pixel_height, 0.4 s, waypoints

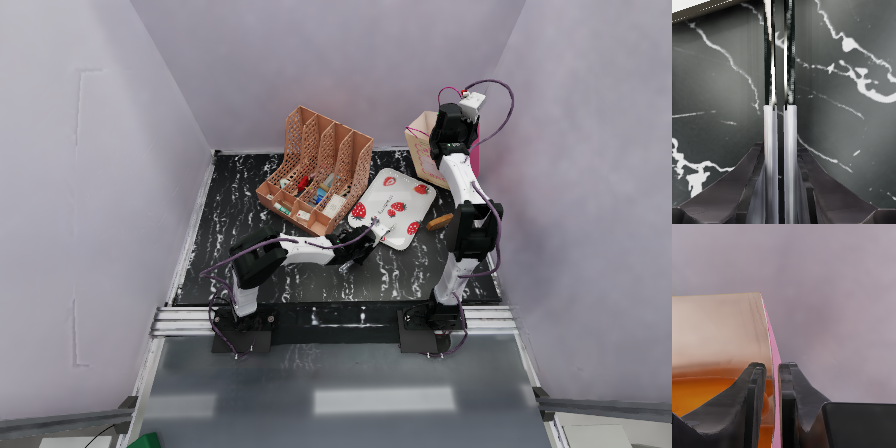R 442 628 712, 81 13 57, 59 -25 -77, 5. L 96 914 426, 50 72 48, 67 4 -74, 13. Camera 951, 0 86 51, 100 1 0

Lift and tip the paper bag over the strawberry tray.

R467121374512484476495 L364256080507533484487
